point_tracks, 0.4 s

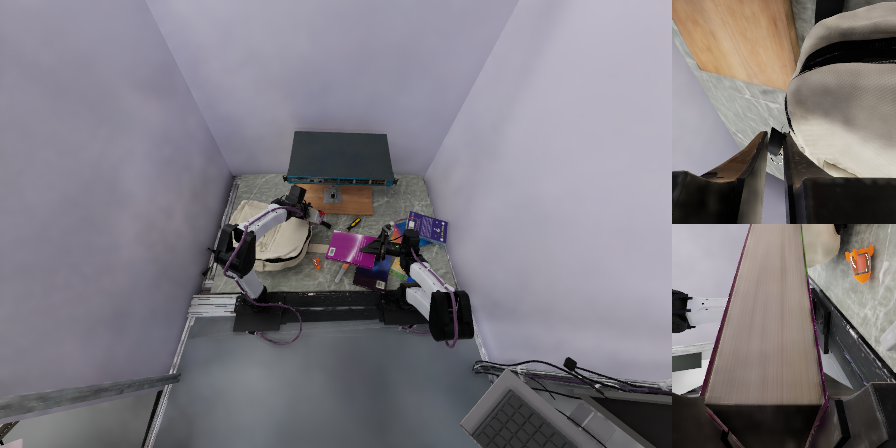R 114 110 882, -95 -17 27, 13 56 82, 28. L -184 -73 1027, 14 -3 99, -24 97 7, 11. Camera 975, 3 -51 -86
0: (393.3, 257.0, 0.850)
1: (363.4, 248.0, 0.862)
2: (363.7, 253.4, 0.902)
10: (288.7, 207.7, 0.909)
11: (297.0, 211.9, 1.028)
12: (298.5, 205.6, 1.026)

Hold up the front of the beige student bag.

0: (393.3, 256.9, 0.850)
1: (363.5, 249.6, 0.874)
2: (363.7, 251.8, 0.890)
10: (286.9, 208.1, 0.878)
11: (295.8, 211.8, 0.998)
12: (296.9, 207.6, 0.997)
